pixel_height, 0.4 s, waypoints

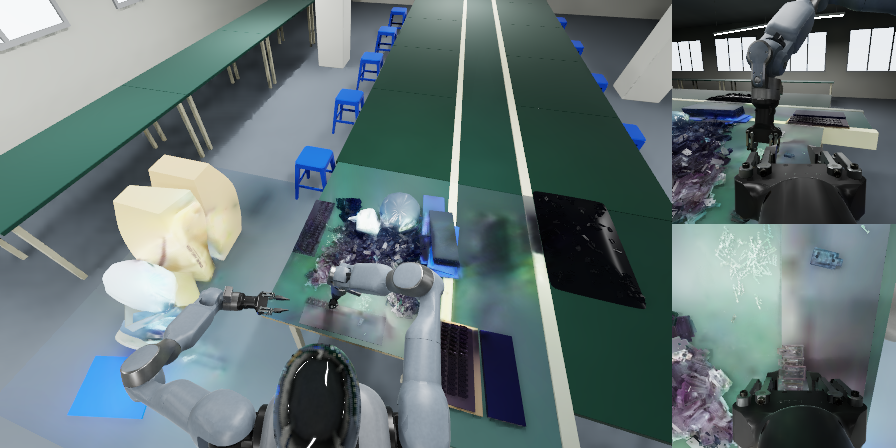R -41 1255 558, -20 98 6, -26 0 -96, 37. L -222 1100 487, 99 17 0, -1 1 -100, 43. Camera 1284, -1 77 64, 100 2 0

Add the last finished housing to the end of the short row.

R340307022493501479493 L287305184500500500499
